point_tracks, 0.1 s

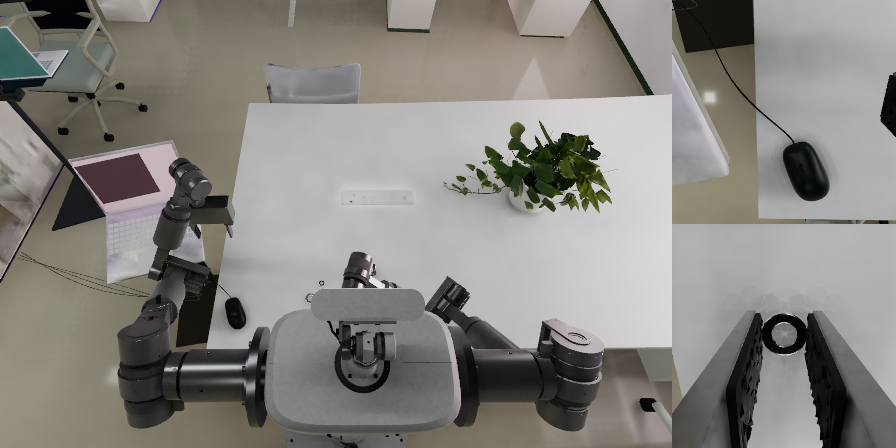R 43 324 1213, 0 52 86, 0 -86 52, 18. L -387 30 1199, -1 53 85, 100 -2 3, 94. Camera 1249, 0 -52 -85
0: (350.6, 312.5, 1.110)
1: (349.5, 330.1, 1.203)
2: (349.3, 318.5, 1.223)
10: (204.0, 212.6, 1.097)
11: (232.8, 232.9, 1.201)
12: (196.9, 233.8, 1.198)

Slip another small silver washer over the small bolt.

0: (352.9, 302.8, 1.104)
1: (351.4, 318.5, 1.201)
2: (351.2, 312.4, 1.211)
